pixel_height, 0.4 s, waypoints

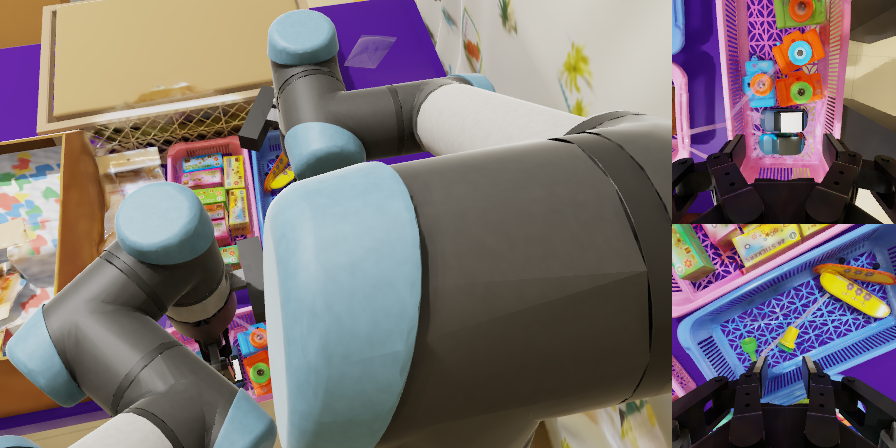R -36 717 513, 0 100 0, 27 0 96, 32. L -148 709 274, 0 100 0, 28 0 -96, 69. Camera 806, 0 84 54, 100 0 0

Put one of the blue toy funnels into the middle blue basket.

R313190095500459500500 L220344097
